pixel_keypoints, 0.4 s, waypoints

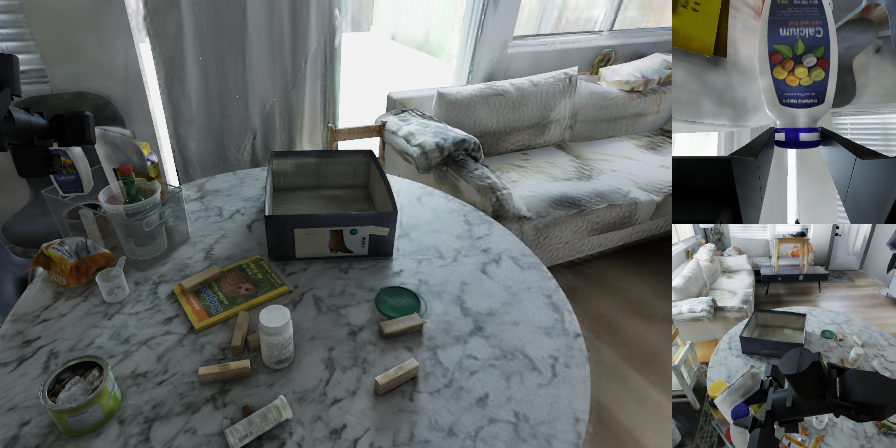R -548 -175 822, -15 -9 98, -99 7 -15, 35. Camera 565, 2 -83 -56

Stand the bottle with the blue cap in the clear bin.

R198400536237405528226406534
